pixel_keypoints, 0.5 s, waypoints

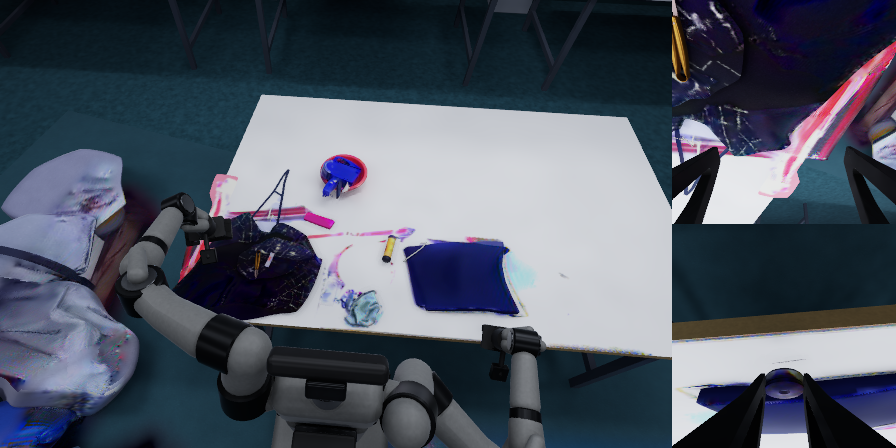R 458 338 1156, 2 22 97, -99 -16 6, 26. L -383 47 1212, -6 38 92, -98 17 -13, 89. Camera 1204, 1 -55 -84

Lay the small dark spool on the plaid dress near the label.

R620625503614625503602623502 L369501500359527500397518501
